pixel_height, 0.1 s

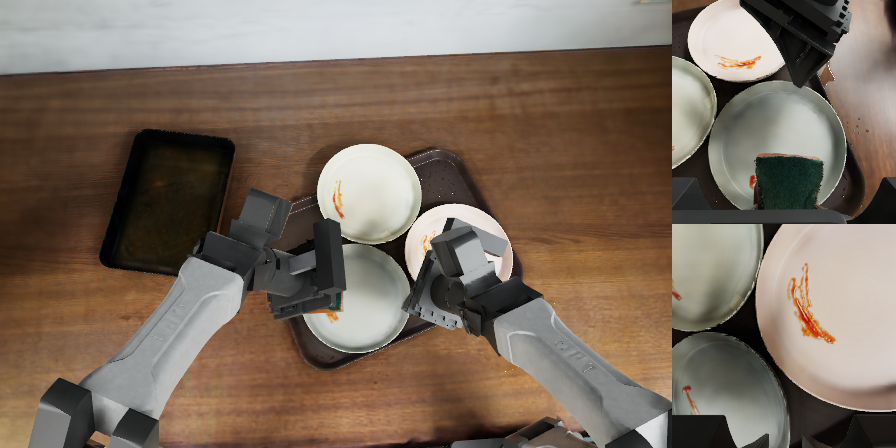R 135 875 194, -23 90 36, 90 34 -27, 28. L -32 828 209, 63 78 4, 8 -2 -100, 44. Camera 926, 1 93 36, 100 -1 0

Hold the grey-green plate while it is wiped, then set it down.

R411311042500501500499 L309293098500500500456
